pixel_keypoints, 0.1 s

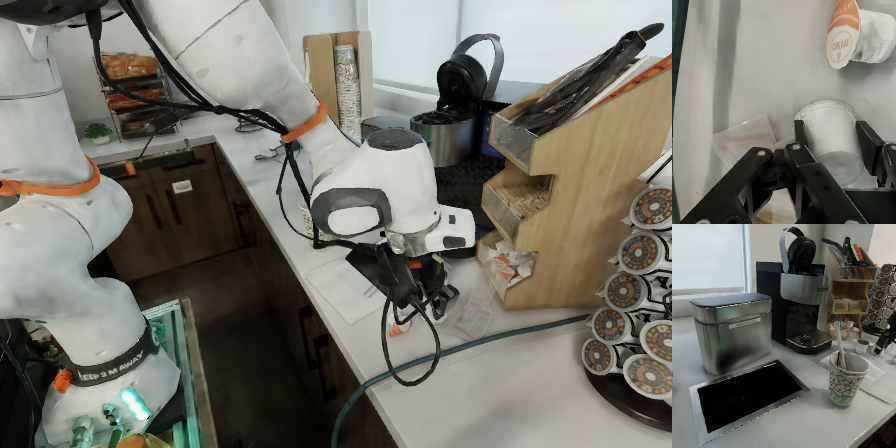R 174 151 642, 30 76 57, -49 -40 78, 41. Camera 487, -9 -86 -49

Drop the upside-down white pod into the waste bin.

R583552498598626522590616474
